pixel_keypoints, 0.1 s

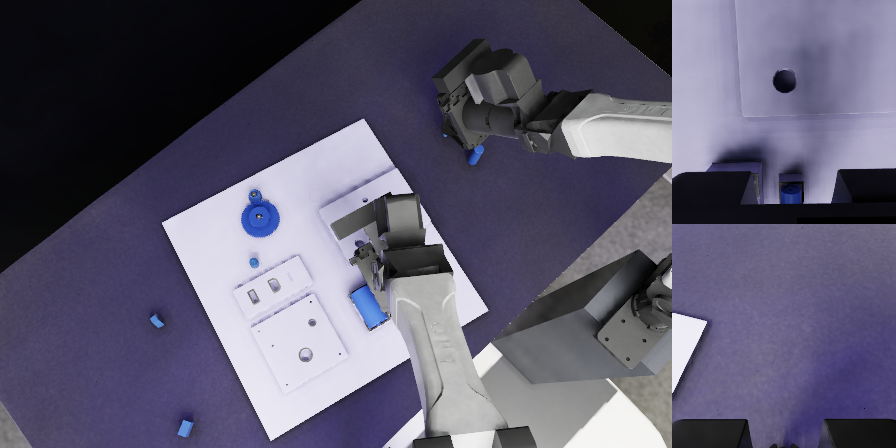R 192 -160 944, -48 -25 84, 71 -67 21, 9. L 90 112 855, -9 9 99, 87 -47 12, 11. Camera 880, 0 -30 -95

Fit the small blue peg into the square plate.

R665372500609364501617354499 L577612505563601504552610505
